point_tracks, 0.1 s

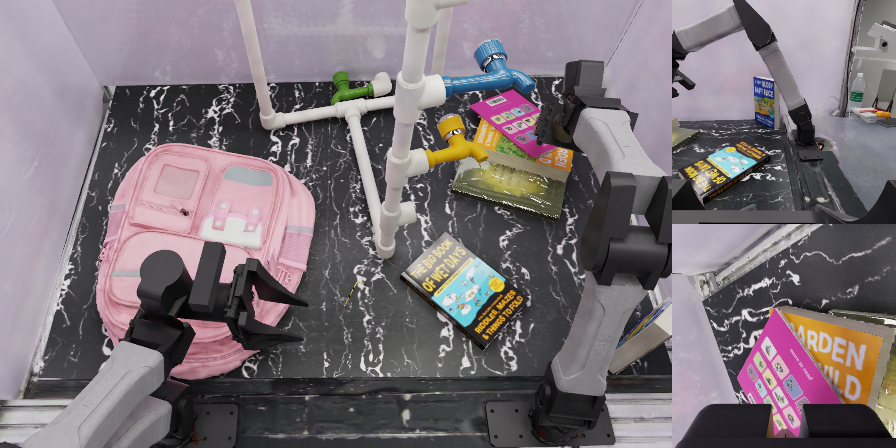R 395 -192 1082, 23 -6 97, -27 96 12, 0. L -57 145 824, 99 8 -7, -11 85 -52, 52. Camera 953, -3 -51 -86
0: (545.8, 118.7, 0.965)
1: (538.6, 121.5, 1.081)
2: (535.4, 131.5, 1.083)
10: (219.4, 313.3, 0.833)
11: (294.3, 343.9, 0.805)
12: (301.2, 298.6, 0.842)

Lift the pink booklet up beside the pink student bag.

0: (542.7, 120.5, 0.978)
1: (536.5, 124.0, 1.093)
2: (533.2, 133.8, 1.096)
